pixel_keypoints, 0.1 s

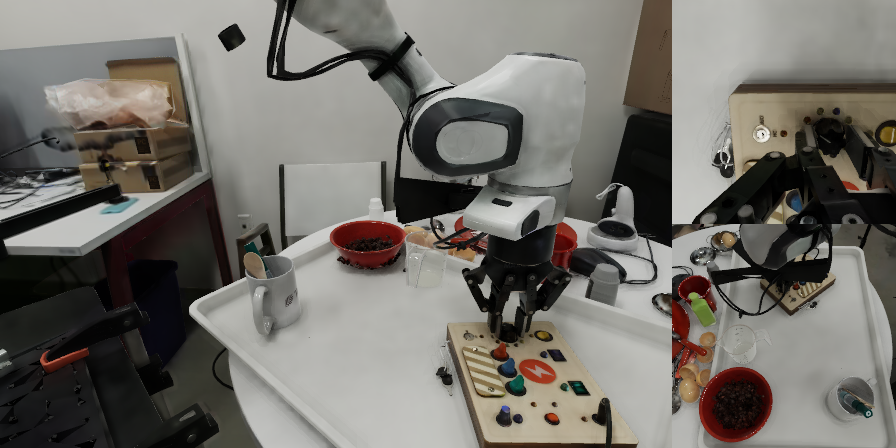R 238 142 522, 7 92 39, 100 -4 -8, 25. Camera 399, -7 -92 -38

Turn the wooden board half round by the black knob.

R680529497663647493678647497
